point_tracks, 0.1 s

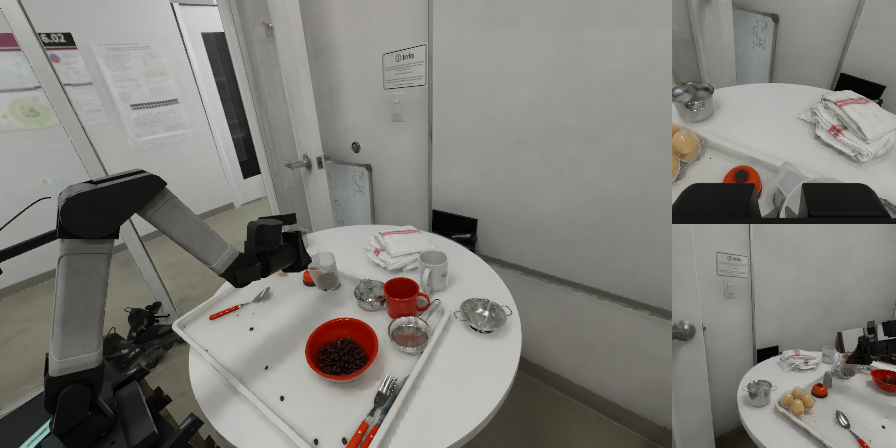R -77 102 787, 40 -15 90, 91 -8 -42, 4. Camera 575, -15 -89 -44
0: (283.2, 274.7, 0.678)
1: (304.3, 261.1, 0.792)
2: (311.7, 260.9, 0.782)

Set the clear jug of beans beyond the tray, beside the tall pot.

0: (282.8, 259.5, 0.710)
1: (304.6, 249.5, 0.822)
2: (310.6, 249.3, 0.813)
